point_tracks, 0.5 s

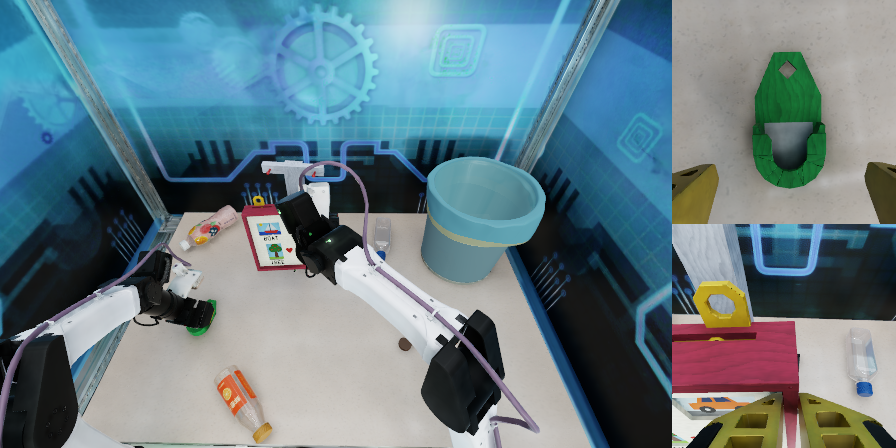R -36 -7 734, 3 -29 96, 100 -5 -4, 7. L -369 228 813, 7 41 91, 98 14 -14, 80. Camera 807, -1 -69 -72
0: (315.6, 238.4, 0.619)
1: (314.3, 221.3, 0.734)
2: (326.0, 220.7, 0.733)
10: (164.1, 305.1, 0.705)
11: (208.8, 317.5, 0.806)
12: (172.6, 310.3, 0.821)

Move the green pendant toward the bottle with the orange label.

0: (315.9, 232.2, 0.611)
1: (319.1, 210.1, 0.722)
2: (328.0, 210.4, 0.721)
10: (164.1, 305.0, 0.705)
11: (208.7, 317.3, 0.806)
12: (172.6, 310.2, 0.821)
